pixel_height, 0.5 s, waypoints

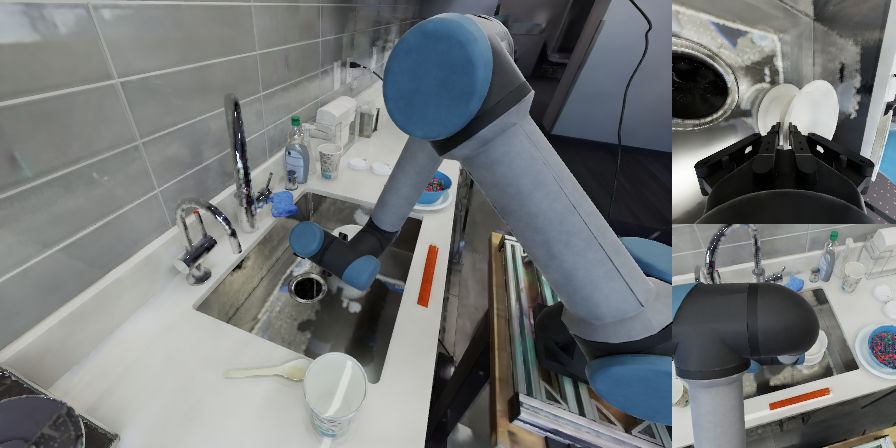R 46 618 647, 32 75 58, 36 -67 65, 13. Camera 698, 3 60 80, 100 -4 0

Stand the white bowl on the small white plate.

R342263058492500504500
